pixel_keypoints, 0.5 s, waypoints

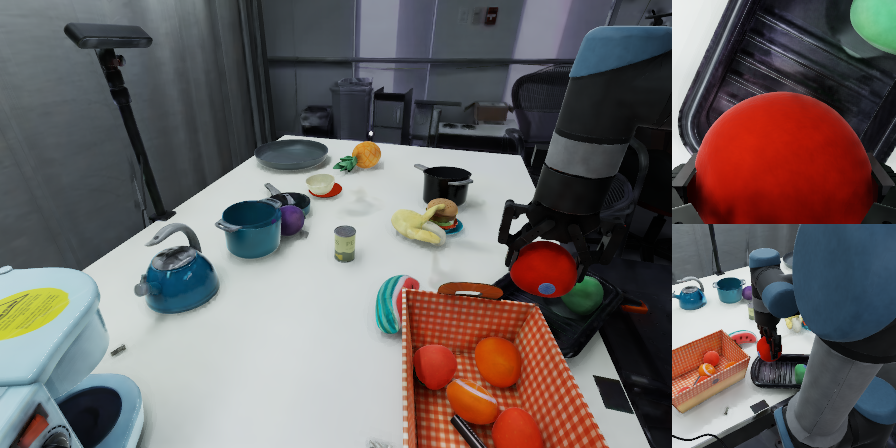R 295 65 507, 1 86 50, 91 20 -36, 69. Camera 425, 0 -86 -50

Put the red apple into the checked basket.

R725385278671526295716538320
